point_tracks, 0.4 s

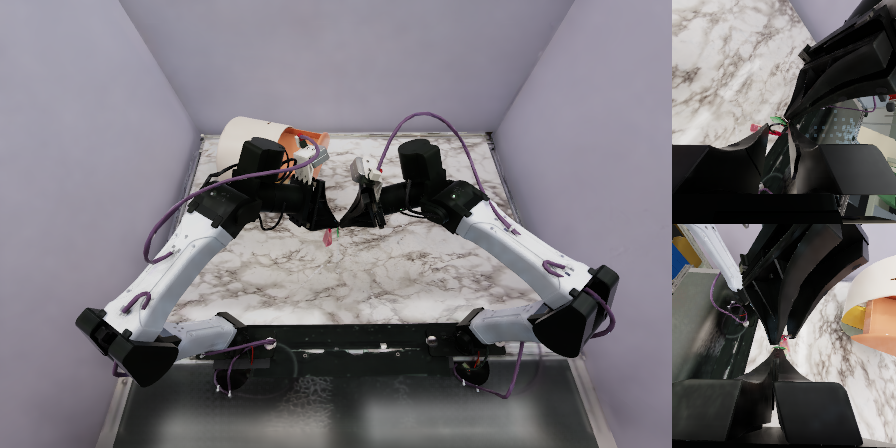R 17 -7 640, -95 24 18, -12 -85 51, 2. L -16 -15 641, 81 2 59, 55 33 -77, 30. Camera 852, 0 -49 -87
0: (399.2, 206.8, 0.619)
1: (344.6, 225.0, 0.635)
2: (343.3, 216.5, 0.646)
10: (277.0, 215.3, 0.571)
11: (334.8, 220.9, 0.622)
12: (322.6, 213.8, 0.661)

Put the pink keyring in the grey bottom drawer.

0: (398.8, 206.3, 0.619)
1: (344.3, 224.5, 0.635)
2: (343.0, 216.7, 0.645)
10: (275.5, 216.2, 0.567)
11: (331.5, 223.4, 0.625)
12: (322.8, 219.2, 0.652)
